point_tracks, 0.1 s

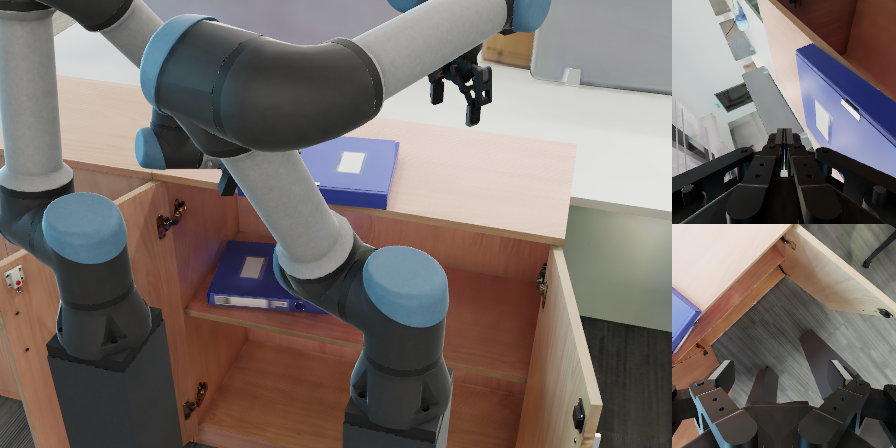R 192 -184 1356, 3 82 57, 52 48 -71, 85. L -89 -146 1648, 88 -4 48, -36 62 70, 1. Camera 1336, 0 -83 -55
0: (458.4, 40.8, 1.287)
1: (434.6, 98.6, 1.393)
2: (474.9, 123.3, 1.319)
10: (234.1, 149.5, 1.590)
11: (289.3, 153.5, 1.655)
12: (292.7, 146.2, 1.641)

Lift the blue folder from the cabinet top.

0: (458.4, 40.8, 1.287)
1: (434.6, 98.7, 1.393)
2: (474.8, 123.4, 1.319)
10: (238.9, 147.3, 1.596)
11: (292.4, 152.5, 1.666)
12: (295.9, 145.2, 1.652)
